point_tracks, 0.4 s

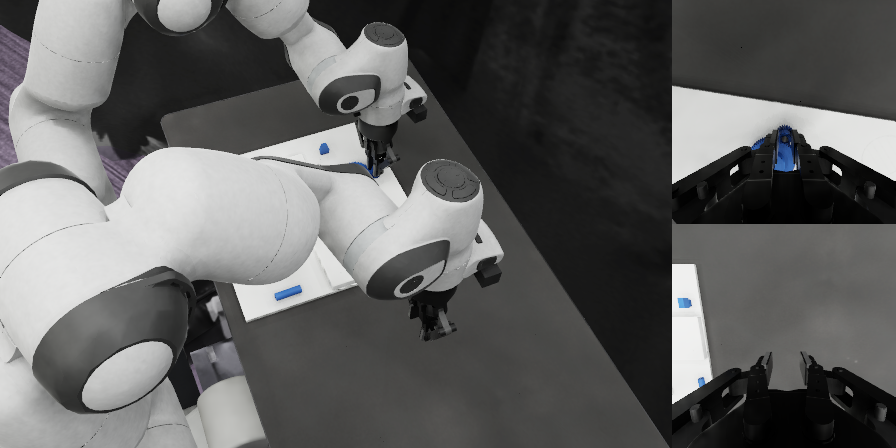R 129 145 1078, 0 59 80, 37 75 -55, 32. L 80 -120 1458, 0 59 80, 50 70 -51, 15. Camera 1140, 0 -59 -80
0: (430.8, 277.8, 0.981)
1: (414.7, 306.4, 1.092)
2: (429.7, 335.1, 1.063)
10: (378.1, 122.8, 1.361)
11: (379.9, 170.4, 1.449)
12: (370.8, 159.1, 1.466)

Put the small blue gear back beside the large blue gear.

0: (430.5, 277.9, 0.981)
1: (414.6, 306.5, 1.092)
2: (429.5, 335.1, 1.063)
10: (377.0, 116.5, 1.346)
11: (376.8, 162.6, 1.438)
12: (371.5, 156.1, 1.448)
